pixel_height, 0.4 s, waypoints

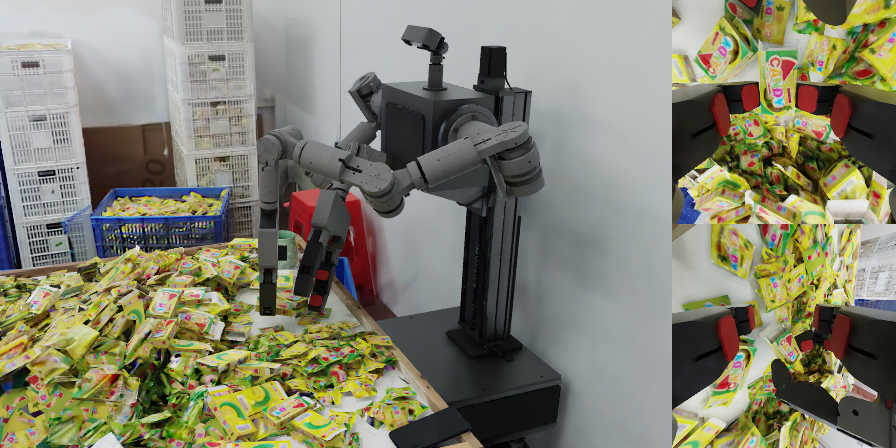R -70 801 1618, -26 72 -65, -25 -69 -67, 106. L -176 827 1610, -4 99 11, 0 11 -99, 24. Camera 883, 0 34 94, 100 0 0

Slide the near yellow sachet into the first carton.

R310304066503499498500 L268308059501501501490
